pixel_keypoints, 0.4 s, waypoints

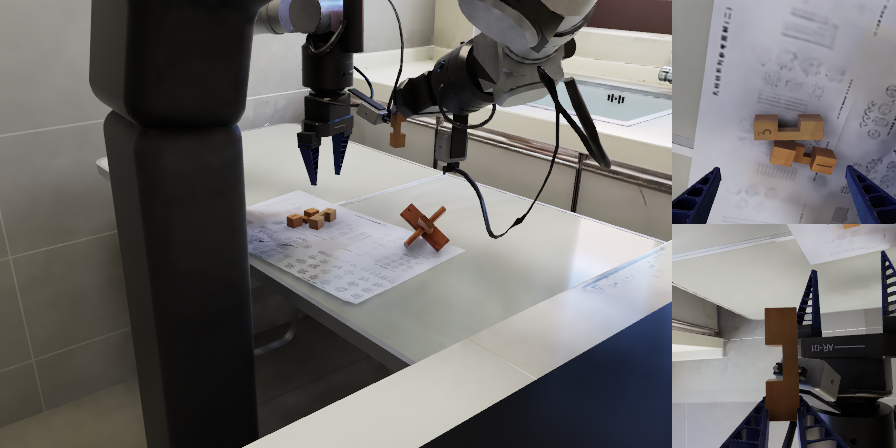R 104 -182 1047, -37 15 92, -91 14 -39, 19. L -16 -88 1165, 3 95 31, -48 28 -83, 83. Camera 451, 0 -93 -38

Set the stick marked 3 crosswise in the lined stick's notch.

R609287499573335492563335498 L486358501470469508501443508
